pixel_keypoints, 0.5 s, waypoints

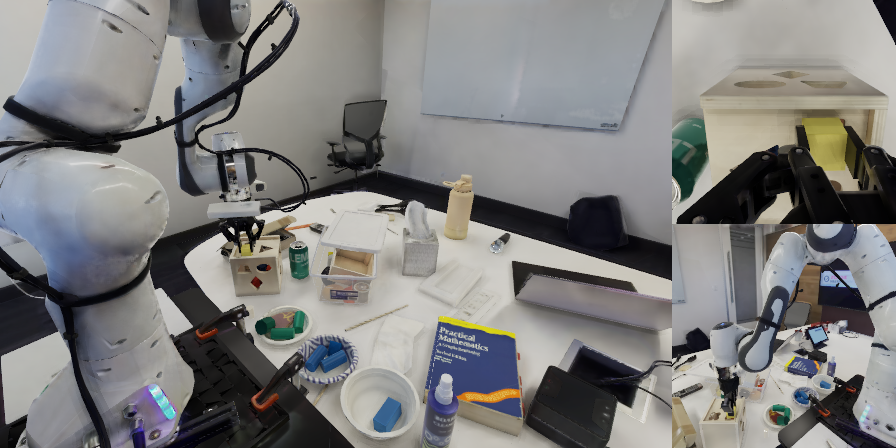R -274 75 993, 4 91 42, -100 6 -5, 30. Camera 650, -2 -90 -43

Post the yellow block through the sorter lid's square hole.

R405485504421538507400540505
